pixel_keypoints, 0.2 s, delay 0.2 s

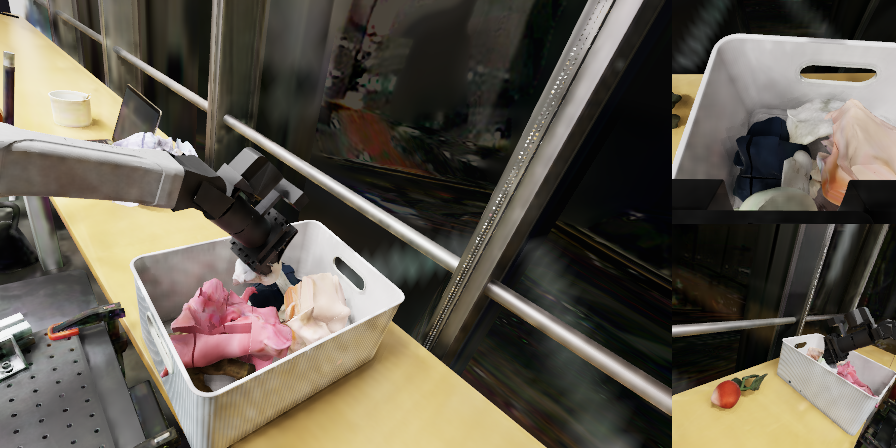R -133 87 668, 34 45 83, 68 49 -55, 27. Camera 560, 22 -84 -49

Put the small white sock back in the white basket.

R392534501423565497434582504
